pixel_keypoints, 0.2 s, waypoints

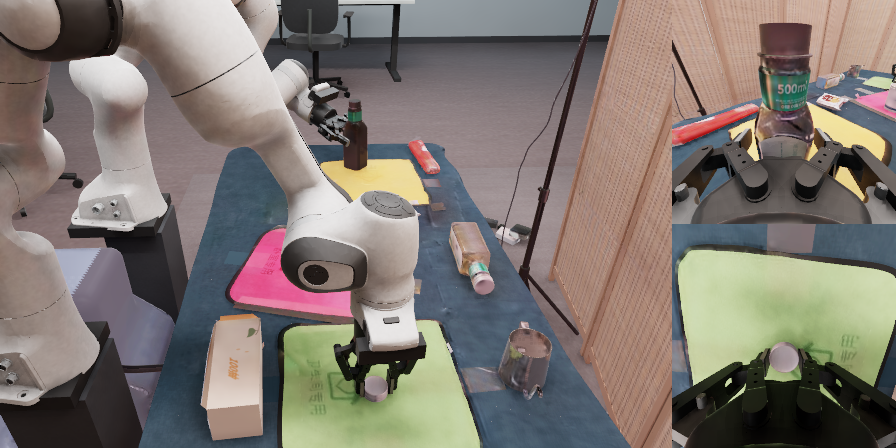R 63 254 798, 0 85 52, -99 7 -12, 37. L 61 -256 1500, 75 58 -32, -60 40 -69, 85. Camera 659, 0 -85 -52

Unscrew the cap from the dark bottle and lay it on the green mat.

R542653498564732500512741497 L489340500508378498530363502
